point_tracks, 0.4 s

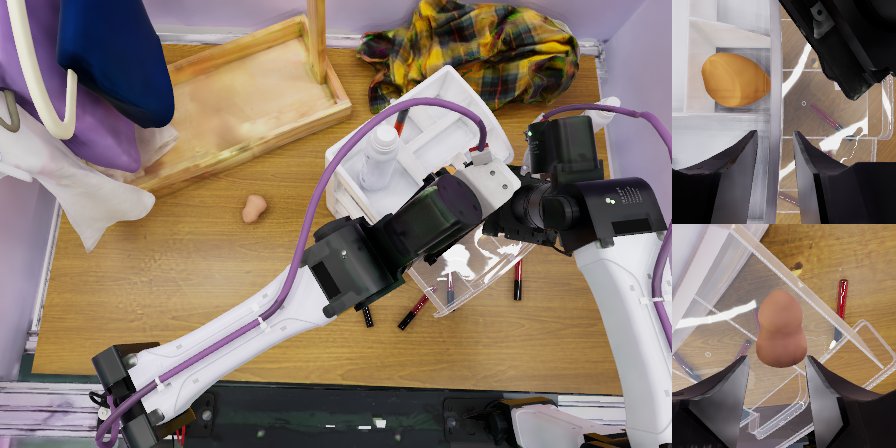R 262 3 670, 5 -7 100, 98 17 -4, 45. L 150 -11 617, 61 -33 72, 62 76 -18, 30. Camera 826, 1 -24 -97
0: (535.8, 233.2, 0.551)
1: (483.0, 222.4, 0.671)
2: (524.9, 229.7, 0.669)
10: (398.3, 247.1, 0.530)
11: (452.0, 229.9, 0.612)
12: (429.0, 203.5, 0.621)

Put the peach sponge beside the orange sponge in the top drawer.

0: (535.3, 233.4, 0.549)
1: (482.9, 221.8, 0.670)
2: (525.5, 229.5, 0.667)
10: (398.4, 247.0, 0.530)
11: (452.0, 229.8, 0.612)
12: (429.0, 203.6, 0.621)
